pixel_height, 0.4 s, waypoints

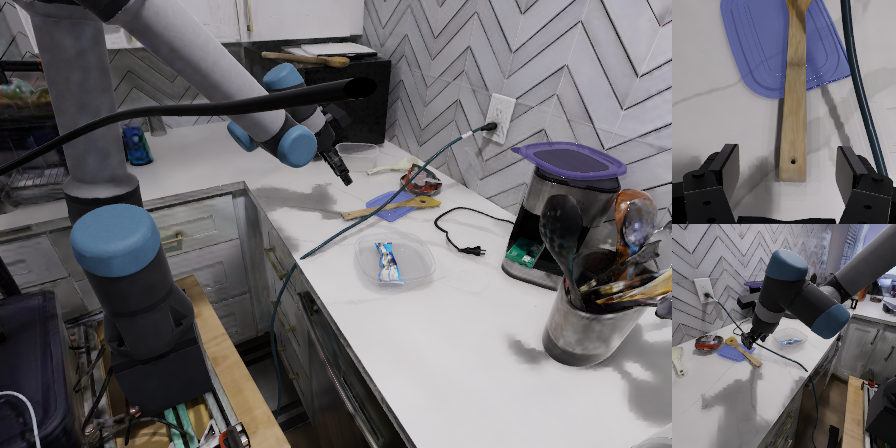R 19 415 843, 47 87 17, 37 -2 -93, 53. Camera 552, 0 56 83, 100 -1 0

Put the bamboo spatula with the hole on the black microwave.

R341188103503505501502
